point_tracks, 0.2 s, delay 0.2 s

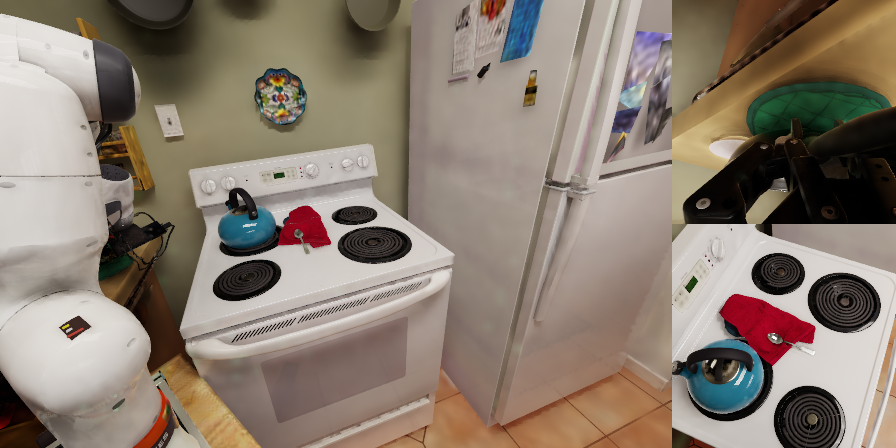R -695 97 858, -47 65 60, -43 43 -80, 30. Camera 462, -9 -90 -43
0: (114.3, 230.9, 0.786)
1: (123.3, 250.9, 0.878)
2: (106.1, 259.2, 0.838)

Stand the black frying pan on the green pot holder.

0: (114.5, 234.0, 0.790)
1: (117.6, 256.2, 0.869)
2: (110.8, 259.5, 0.852)
